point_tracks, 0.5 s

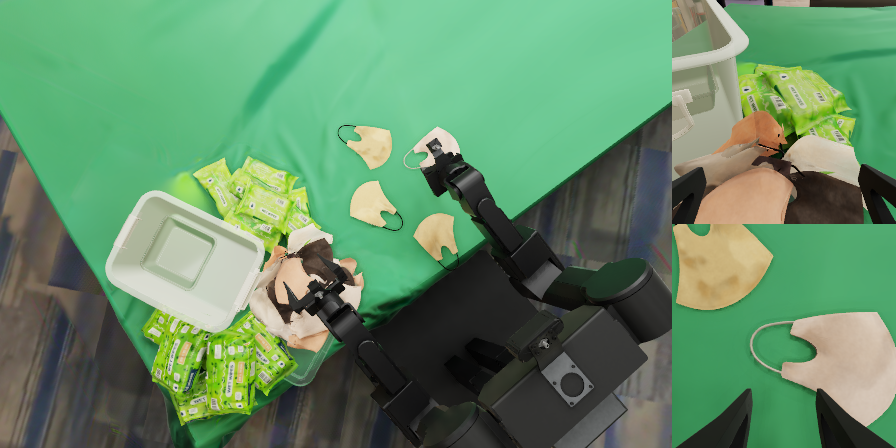R 243 -148 1397, -34 -35 87, 81 -58 8, 42. L -77 113 1291, -60 -67 43, 77 -64 8, 99. Camera 1437, 0 -12 -99
0: (455.5, 179.0, 1.292)
1: (421.0, 173.0, 1.394)
2: (440.3, 159.2, 1.400)
10: (334.0, 309.2, 1.240)
11: (323.0, 255.6, 1.296)
12: (284.1, 287.9, 1.287)

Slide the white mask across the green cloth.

0: (447.9, 174.8, 1.330)
1: (415.9, 170.7, 1.435)
2: (434.5, 157.3, 1.440)
10: (334.0, 309.2, 1.240)
11: (323.1, 255.5, 1.296)
12: (284.0, 288.0, 1.287)
